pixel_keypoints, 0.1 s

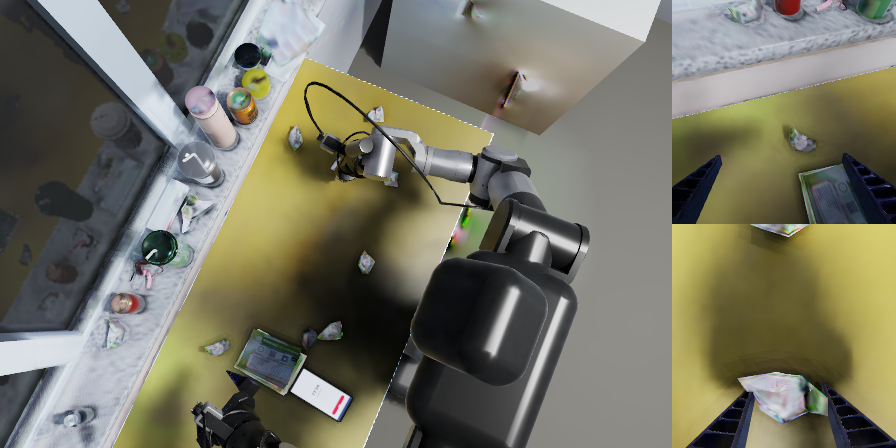R 15 -174 1471, -38 -5 92, 47 -87 15, 57. L -275 378 1158, -61 -39 69, 63 -76 13, 103. Camera 1429, 0 -18 -98

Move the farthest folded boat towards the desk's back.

R523404499500423500511393499
